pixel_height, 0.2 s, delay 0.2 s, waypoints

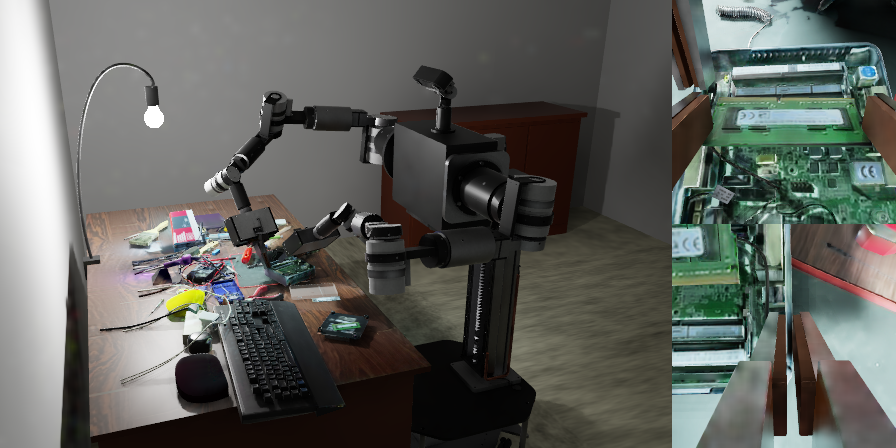R -206 780 1790, 38 82 -43, -75 0 -66, 3. L -133 757 1791, -52 66 54, 75 6 66, 63. Camera 824, 0 34 94, 100 0 0

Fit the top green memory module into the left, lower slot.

R267264043500499500497 L291258062500500500497
